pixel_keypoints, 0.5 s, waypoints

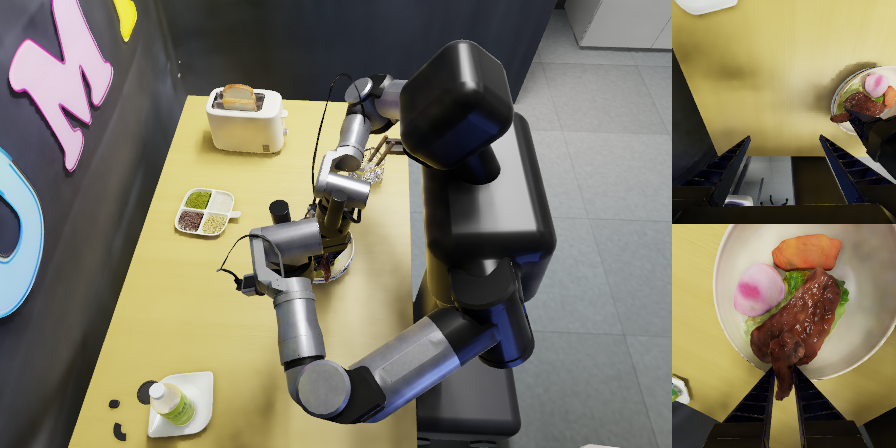R -35 107 1260, -20 60 77, 91 -18 37, 26. L -76 185 1045, 0 55 84, 4 -83 55, 103. Camera 1183, 0 -55 -84

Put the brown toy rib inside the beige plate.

R504497500491539504498537496 L463588500468586500464663500
